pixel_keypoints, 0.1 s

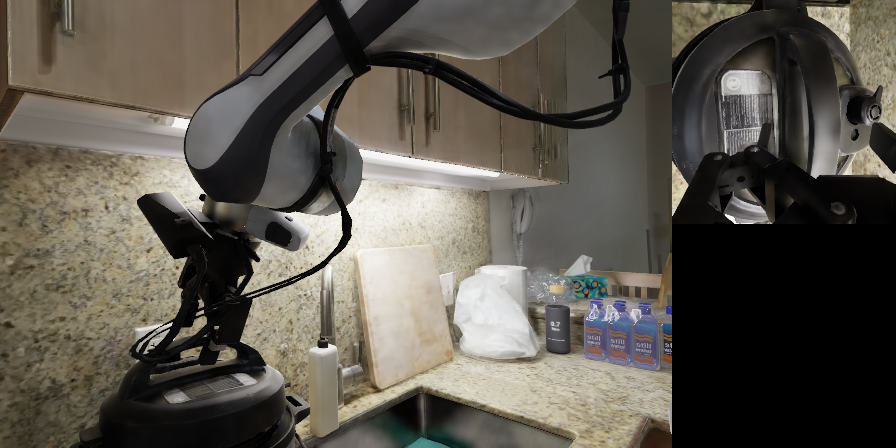R -183 153 537, -36 92 16, -59 -36 72, 78. Camera 439, -2 -100 1

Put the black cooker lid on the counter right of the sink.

R385554507365698537349660481
